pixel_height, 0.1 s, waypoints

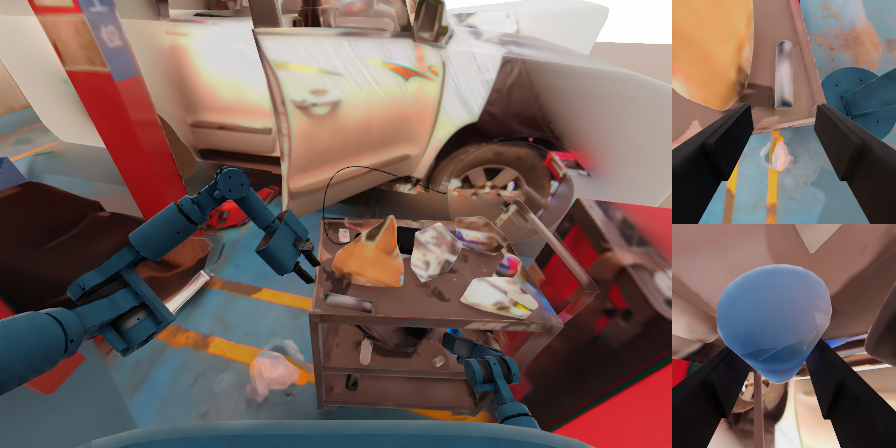R 410 888 467, 2 77 64, -96 -17 23, 40. L -59 545 472, 55 83 -12, -22 0 -98, 50. Base. Camera 1398, 0 63 77, 100 -1 0

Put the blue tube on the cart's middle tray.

R454337482500500500460 L311271853500501499499 B500500500
